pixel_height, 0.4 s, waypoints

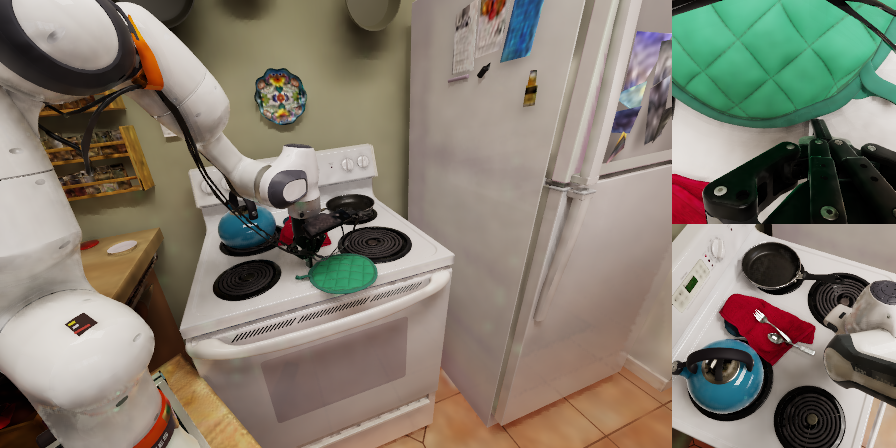R -119 443 685, -7 100 5, -74 -1 -68, 0. Camera 462, -4 43 90, 100 9 0

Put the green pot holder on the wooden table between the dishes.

R311262021500500499501
